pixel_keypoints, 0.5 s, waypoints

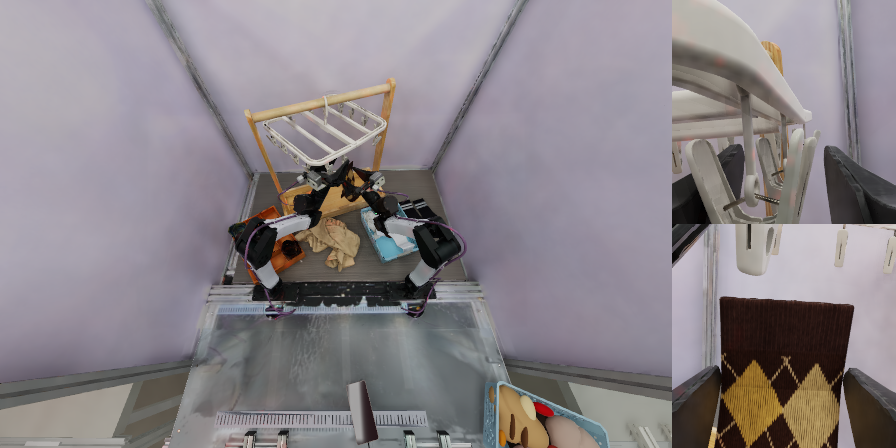R 52 -199 803, -63 -76 -14, 73 -65 22, 67. L 16 -230 711, 44 -79 -42, 76 58 -30, 43. Camera 950, -3 -50 -86

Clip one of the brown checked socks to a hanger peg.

R532460491506433494519416491 L491446500511407505500397501
